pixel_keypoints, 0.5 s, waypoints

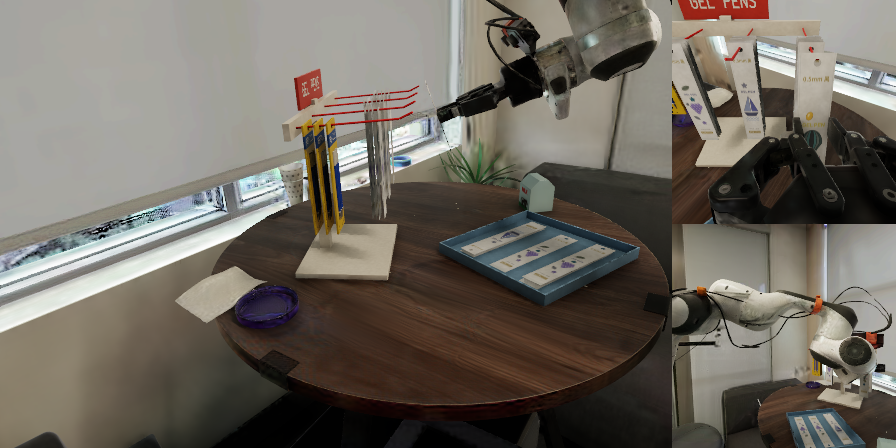R 204 -207 837, -89 32 32, 19 -39 90, 32. Camera 386, -9 -91 -39

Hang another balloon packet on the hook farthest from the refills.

R666297506603339524603336489
